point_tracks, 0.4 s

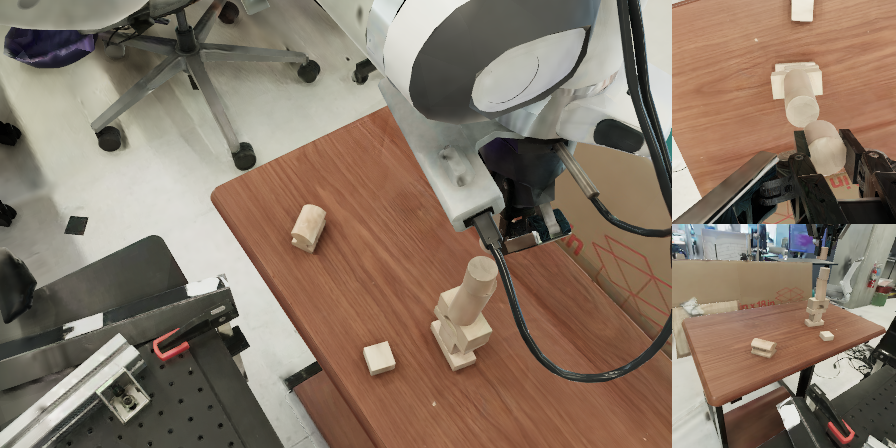R 149 7 619, 2 58 81, -33 -77 56, 29. Camera 733, 0 -57 -82
0: (525.0, 142.6, 0.521)
1: (510.7, 252.0, 0.605)
2: (486.4, 211.2, 0.632)

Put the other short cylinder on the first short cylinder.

0: (518.8, 164.2, 0.516)
1: (494.5, 256.9, 0.609)
2: (484.3, 239.4, 0.620)
